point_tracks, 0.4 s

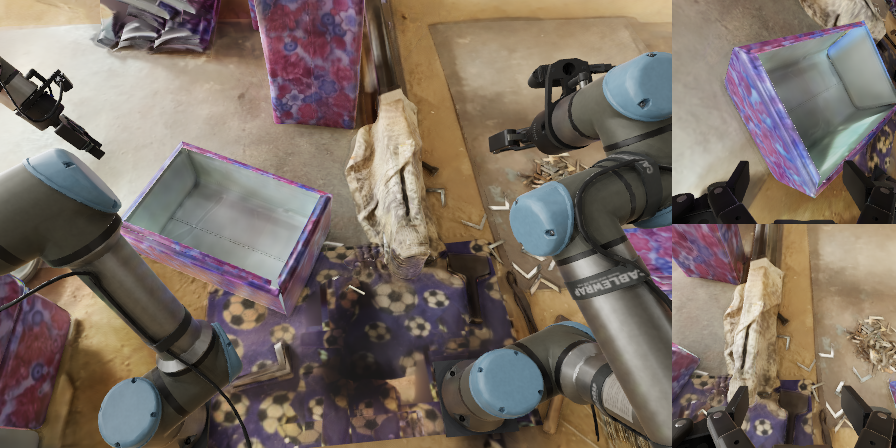R 341 -145 750, -2 1 100, 100 -10 2, 87. L -566 -173 969, 56 54 64, 53 36 -77, 88. Camera 1069, -1 -49 -87
0: (554.5, 131.2, 0.630)
1: (490.0, 149.1, 0.749)
2: (546.6, 143.8, 0.751)
10: (51.5, 117.4, 0.893)
11: (103.3, 157.8, 0.928)
12: (99.8, 147.7, 1.010)

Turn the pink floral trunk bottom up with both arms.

10: (64.3, 126.9, 0.942)
11: (111.2, 165.7, 0.970)
12: (110.4, 155.8, 1.056)
